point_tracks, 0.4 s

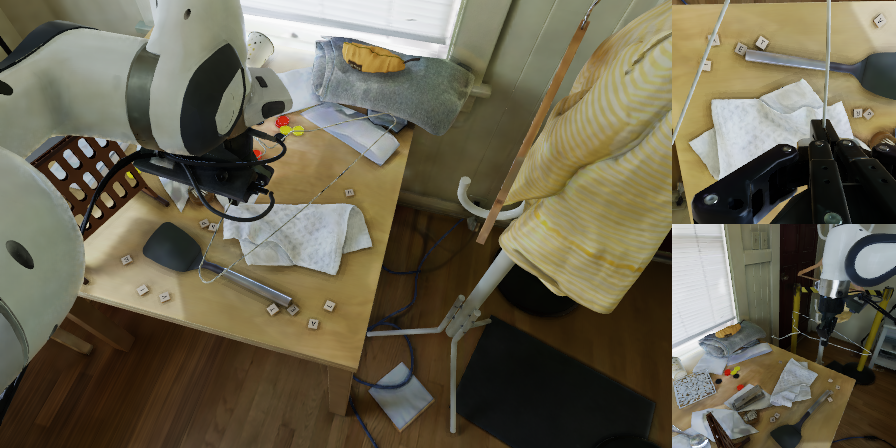R -156 -43 667, -8 53 84, -96 -28 9, 3. Camera 868, 1 -52 -85
0: (224.4, 142.8, 0.566)
1: (242.3, 198.3, 0.666)
2: (228.4, 194.2, 0.668)

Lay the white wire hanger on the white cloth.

0: (284.1, 163.8, 0.694)
1: (291.2, 207.1, 0.795)
2: (280.3, 206.9, 0.793)
